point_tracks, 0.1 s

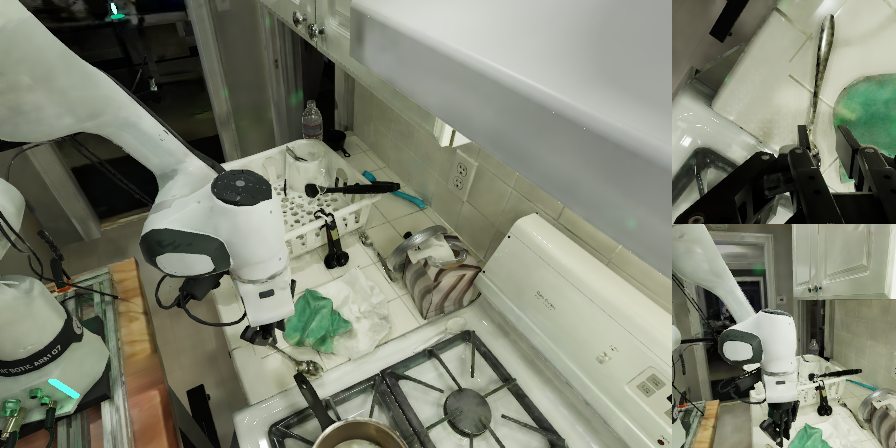R -111 197 689, 0 71 71, 44 -64 64, 23. Camera 712, 0 -72 -69
0: (266.7, 294.1, 0.604)
1: (268.8, 341.7, 0.675)
2: (281.4, 322.5, 0.702)

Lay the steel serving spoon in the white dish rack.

0: (273.9, 305.3, 0.619)
1: (274.1, 351.4, 0.688)
2: (288.0, 333.1, 0.715)
